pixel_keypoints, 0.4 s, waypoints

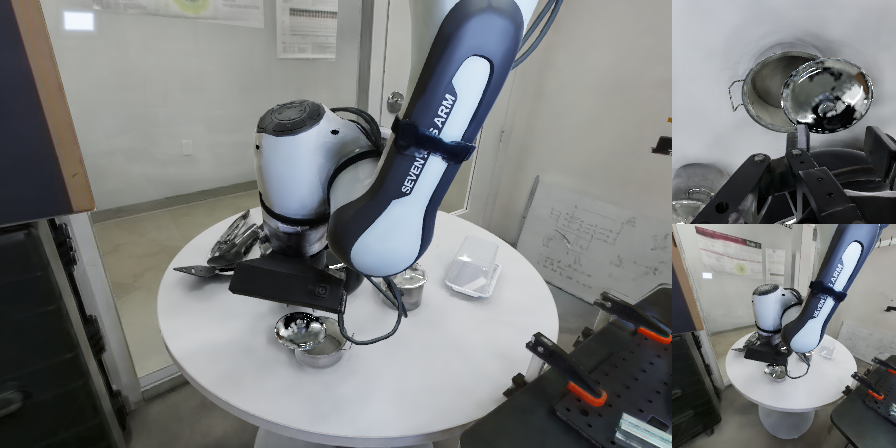R -56 128 627, -4 70 71, -98 -17 12, 41. Camera 518, 3 -89 -45

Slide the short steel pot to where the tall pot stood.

R461545500481620500446609500
